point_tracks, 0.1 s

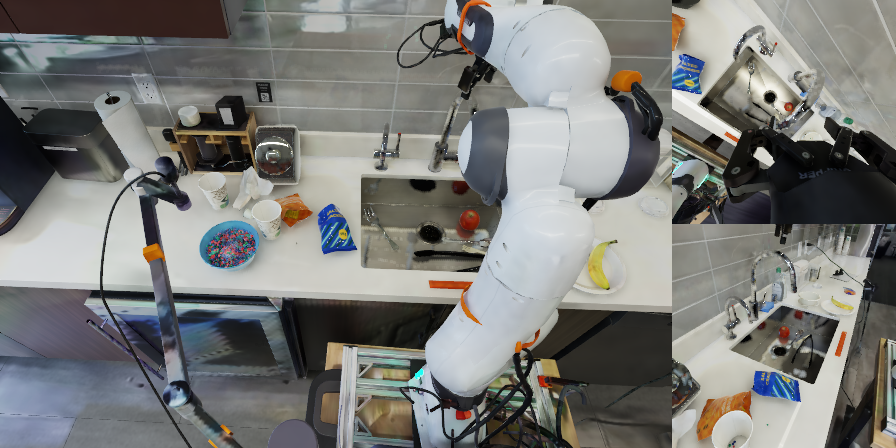R 370 -355 973, 5 45 89, 76 -60 26, 87. Camera 1131, 0 -62 -78
0: (490.6, 50.3, 0.865)
1: (462.0, 100.1, 0.959)
2: (488.8, 79.8, 0.986)

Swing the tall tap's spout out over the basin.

0: (490.0, 49.8, 0.866)
1: (461.7, 99.7, 0.960)
2: (488.6, 79.3, 0.987)
